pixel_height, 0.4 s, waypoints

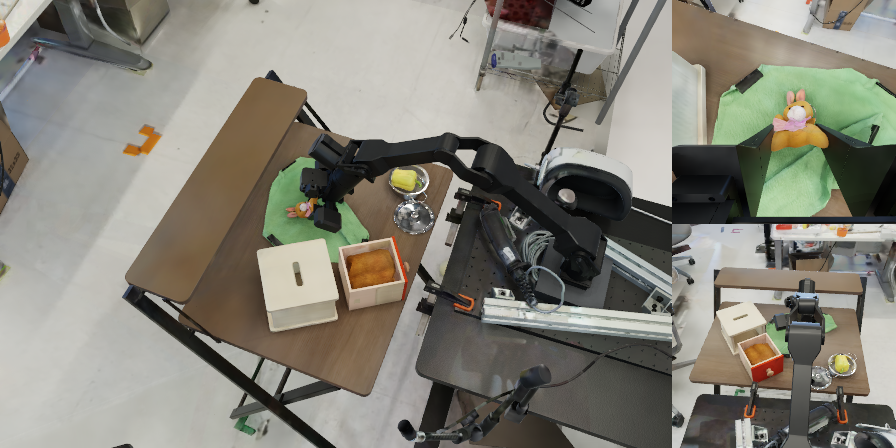R -56 1253 849, -54 84 0, -1 0 100, 43. Camera 1297, 0 84 54, 100 0 0

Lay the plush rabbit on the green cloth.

R311212034500500500487
